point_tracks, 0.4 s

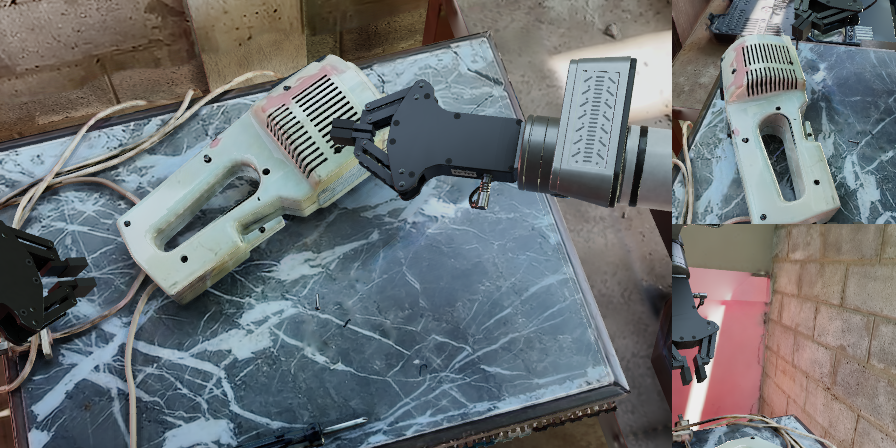R 5 -71 730, -95 -13 27, 20 -95 25, 3. L -193 39 697, 60 0 80, 44 83 -34, 13. Camera 790, 0 -38 -93
0: (498.3, 149.2, 0.697)
1: (340.1, 145.9, 0.727)
2: (346.1, 118.3, 0.733)
10: (-80.3, 285.1, 0.601)
11: (82.2, 296.4, 0.692)
12: (66.9, 258.8, 0.703)

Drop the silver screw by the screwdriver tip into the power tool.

0: (495.4, 157.7, 0.716)
1: (339.9, 146.5, 0.738)
2: (345.3, 123.1, 0.743)
10: (-80.2, 284.9, 0.601)
11: (82.1, 295.8, 0.692)
12: (67.1, 259.0, 0.702)
